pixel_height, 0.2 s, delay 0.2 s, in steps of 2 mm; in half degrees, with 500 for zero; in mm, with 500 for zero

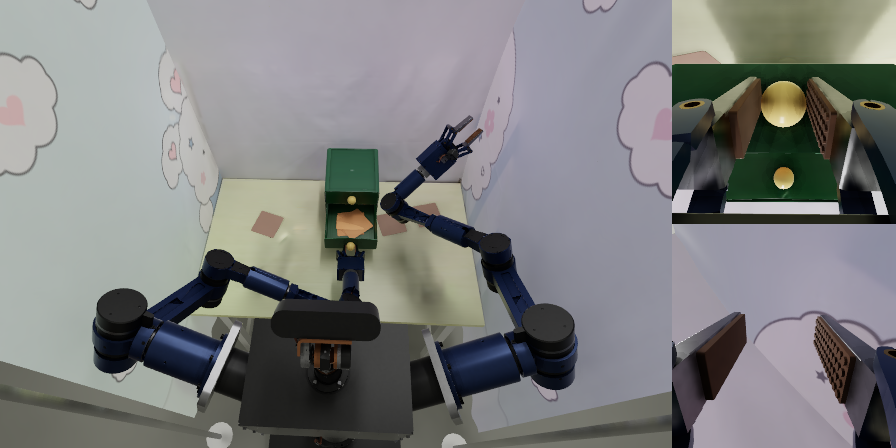R 386 806 826, 71 -57 42, 69 69 -23, 46. L 34 1165 617, 2 60 80, -100 0 3, 30. Camera 1282, -1 85 52, 100 1 0

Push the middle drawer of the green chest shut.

R472126237500499500499 L351245058500500500491
